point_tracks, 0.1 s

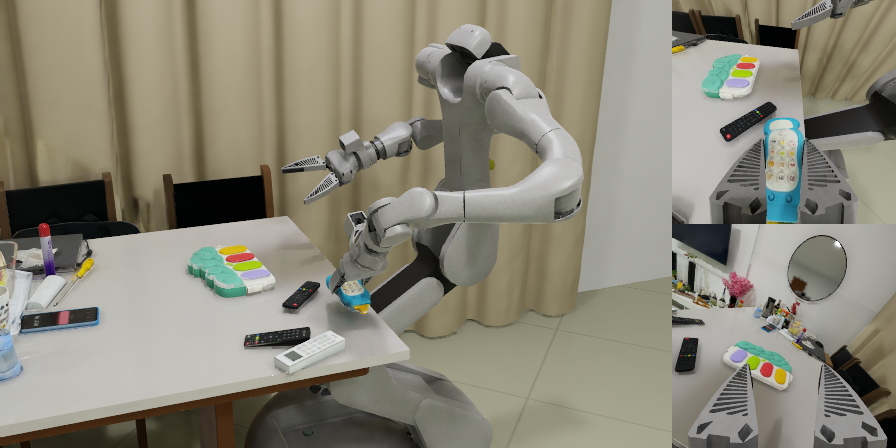R -109 -106 2105, -87 41 -28, -49 -66 56, 119. L 28 143 1828, -23 45 87, 91 -21 35, 69. Camera 827, 0 -94 -34
0: (334.4, 168.0, 2.138)
1: (308.1, 201.7, 2.066)
2: (284.4, 169.2, 2.144)
10: (361.0, 264.1, 1.725)
11: (364.9, 280.1, 1.844)
12: (330.7, 289.0, 1.813)

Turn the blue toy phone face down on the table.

0: (334.3, 172.6, 2.135)
1: (309.7, 206.7, 2.059)
2: (284.0, 170.9, 2.123)
10: (356.0, 262.4, 1.738)
11: (354.6, 272.2, 1.861)
12: (325.2, 284.4, 1.827)
